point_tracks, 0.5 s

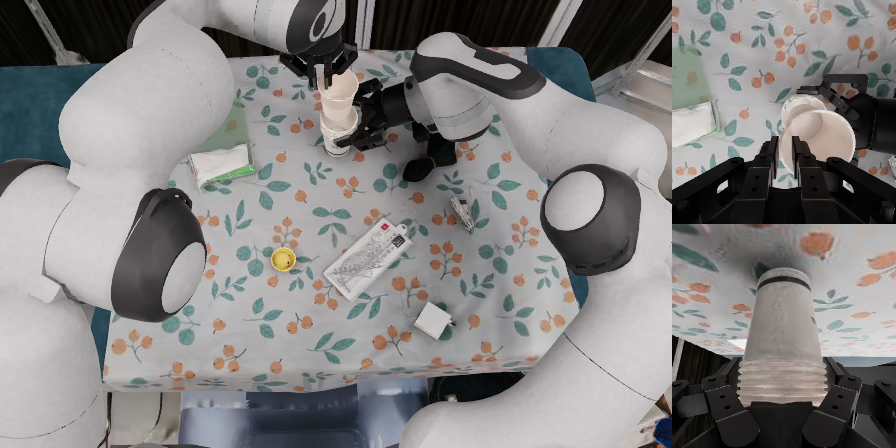R 7 -196 1156, -87 21 45, 3 93 -37, 69. L -27 -252 1022, 2 38 93, 100 -5 0, 13. Camera 1080, 2 -38 -92
0: (395.2, 106.2, 1.103)
1: (338.7, 105.1, 1.173)
2: (340.3, 144.3, 1.140)
10: (317.1, 32.2, 0.911)
11: (330.1, 78.7, 1.022)
12: (311.0, 79.6, 1.022)

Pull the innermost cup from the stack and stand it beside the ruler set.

0: (395.4, 106.2, 1.103)
1: (338.9, 105.3, 1.173)
2: (340.6, 144.3, 1.141)
10: (318.3, 30.0, 0.905)
11: (332.0, 77.6, 1.016)
12: (312.6, 78.6, 1.016)
